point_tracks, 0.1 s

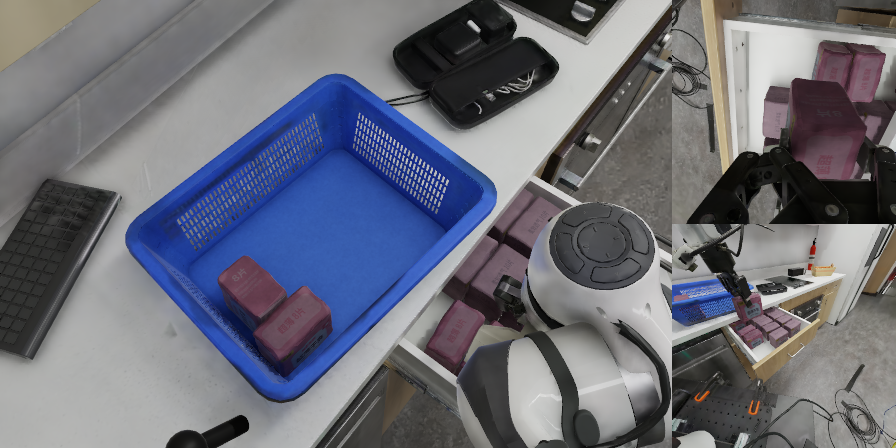R 257 128 753, 21 33 92, -83 -43 35, 54. Camera 851, -4 -50 -87
0: (561.4, 309.4, 0.643)
1: (578.6, 345.2, 0.740)
2: (520.7, 315.1, 0.766)

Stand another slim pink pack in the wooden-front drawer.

0: (568.8, 356.8, 0.690)
1: (567.4, 375.0, 0.795)
2: (544.4, 359.3, 0.807)
